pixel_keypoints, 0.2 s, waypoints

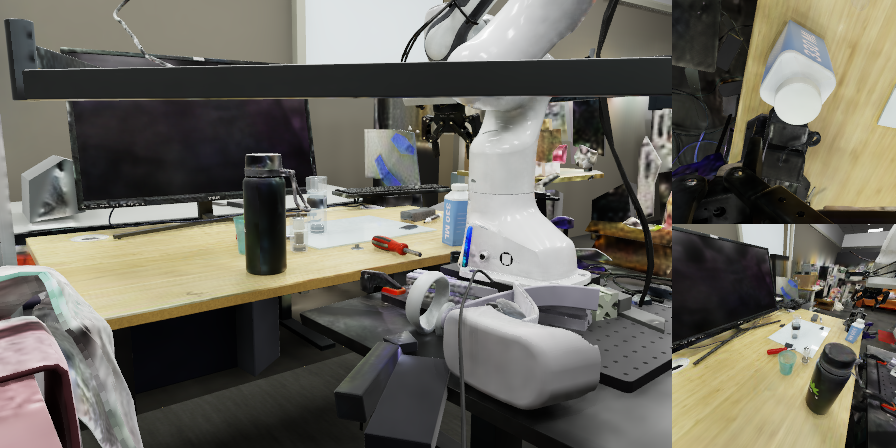R 282 -159 1295, 14 94 32, -74 -12 67, 87. Camera 286, 0 -98 -18

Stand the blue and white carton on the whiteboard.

R618331497642407494601403500
